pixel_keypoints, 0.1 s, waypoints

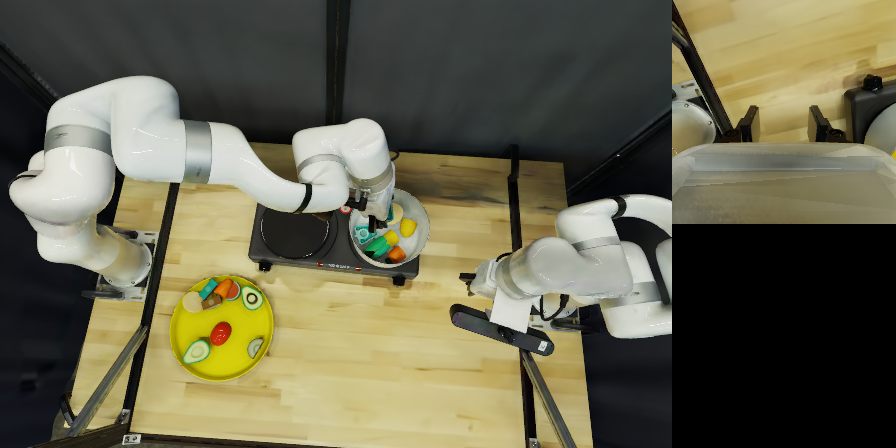R 308 143 884, -1 31 95, -94 -32 9, 46. L 104 -30 933, 22 35 91, -24 92 -30, 60. Camera 1084, 1 -31 -95

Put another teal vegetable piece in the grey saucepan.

R670587499664611499630594499 L536465585540516578546476573
